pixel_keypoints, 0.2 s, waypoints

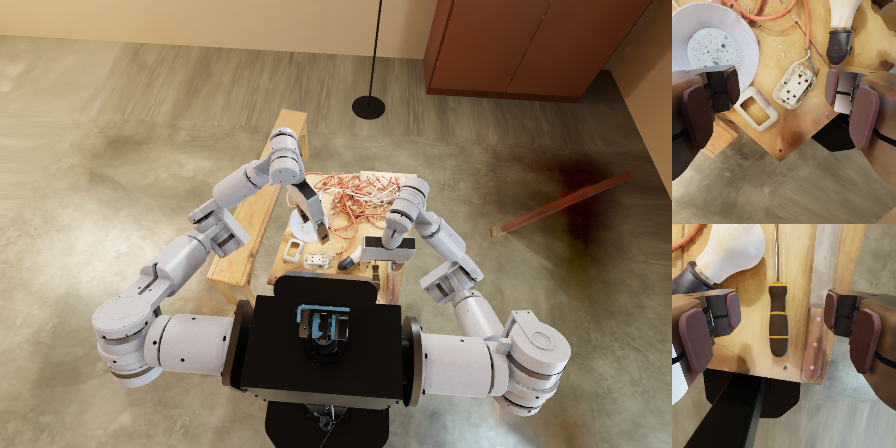R 156 150 1302, 1 34 94, 100 7 -4, 97. L -73 20 1269, 12 51 85, 54 68 -48, 101. Camera 1273, 1 -50 -86

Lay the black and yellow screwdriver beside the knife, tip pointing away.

R550536480527548482563553482 L473481500488525502472492498
